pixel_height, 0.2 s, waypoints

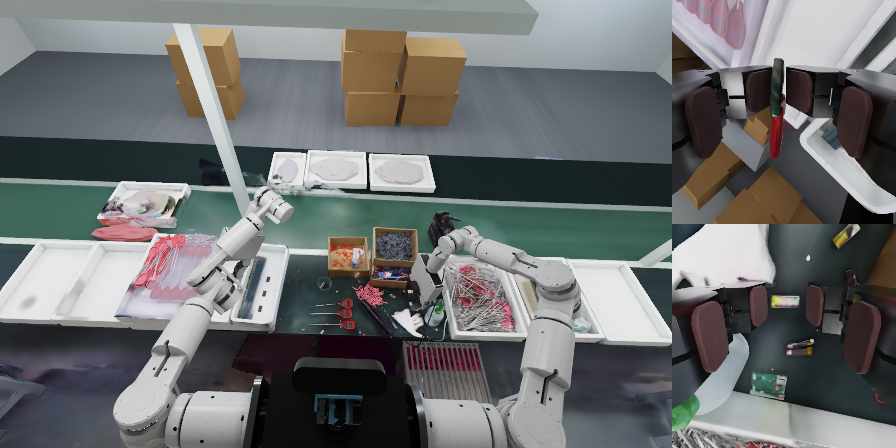R 371 1313 599, -6 100 0, -20 -1 98, 47. L -440 1149 593, -46 82 -34, 75 56 34, 15. Camera 1358, 2 78 62, 100 -2 0

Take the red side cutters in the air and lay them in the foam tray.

R412302043499499500501 L213286198496497507499
